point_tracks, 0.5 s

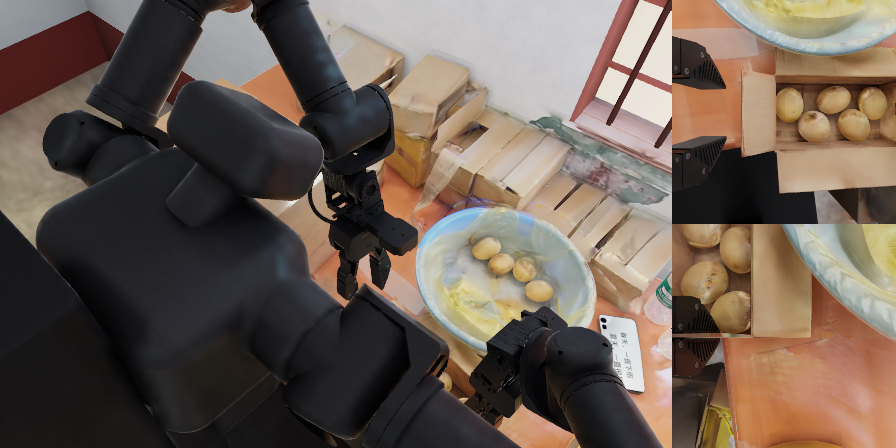R 236 337 937, -10 68 72, 65 60 -47, 3. L 56 121 1009, 14 73 67, -76 51 -40, 48. Camera 1011, 0 -62 -79
0: (497.7, 390.5, 0.850)
1: (470.4, 418.3, 0.942)
2: (480.9, 428.8, 0.931)
10: (359.3, 244.3, 0.928)
11: (352.6, 301.3, 0.995)
12: (380.4, 280.3, 1.022)

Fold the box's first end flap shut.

0: (497.7, 390.5, 0.850)
1: (471.1, 419.0, 0.941)
2: (480.2, 428.0, 0.932)
10: (359.4, 250.2, 0.939)
11: (358.6, 301.0, 1.013)
12: (373.5, 289.7, 1.028)
